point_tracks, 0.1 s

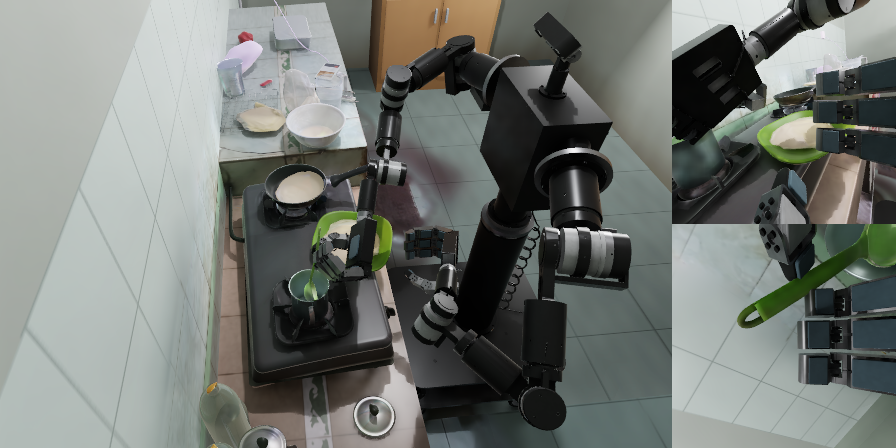R -62 82 1263, -96 -19 -22, -7 -56 82, 7, tips -113 -72 125, -93 -90 117, -63 -100 112, -41 -118 108. L 207 113 1355, -94 5 33, 12 -88 46, 40, tips -110 65 132, -108 112 132, -83 129 132, -60 148 124. Camera 1310, 0 -71 -71
0: (355.5, 262.5, 1.289)
1: (313.0, 257.8, 1.252)
2: (312.7, 251.6, 1.274)
3: (-0.113, -0.072, 0.125)
4: (-0.093, -0.090, 0.117)
5: (-0.063, -0.100, 0.112)
6: (-0.041, -0.118, 0.108)
10: (451.2, 262.7, 1.315)
11: (408.8, 254.0, 1.369)
12: (407.8, 273.3, 1.341)
13: (-0.110, 0.065, 0.132)
14: (-0.108, 0.112, 0.132)
15: (-0.083, 0.129, 0.132)
16: (-0.060, 0.148, 0.124)

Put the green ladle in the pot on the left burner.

0: (355.3, 263.9, 1.294)
1: (312.9, 259.0, 1.258)
2: (312.6, 253.1, 1.279)
4: (-0.093, -0.091, 0.117)
10: (451.2, 262.7, 1.315)
11: (408.8, 254.1, 1.369)
12: (407.8, 273.2, 1.341)
15: (-0.083, 0.130, 0.132)
16: (-0.059, 0.148, 0.124)
